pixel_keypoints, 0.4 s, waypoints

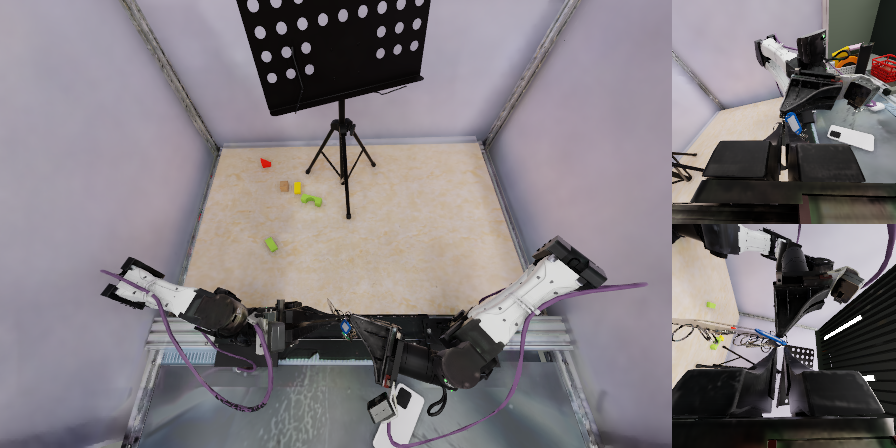R 40 195 528, -96 -21 17, -11 -24 -96, 11. L -6 187 529, 99 -7 -15, 4 97 -24, 2. Camera 860, -4 -48 -87

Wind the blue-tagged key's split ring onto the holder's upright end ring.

R581676492519648487519650498 L439644501497649503497636501
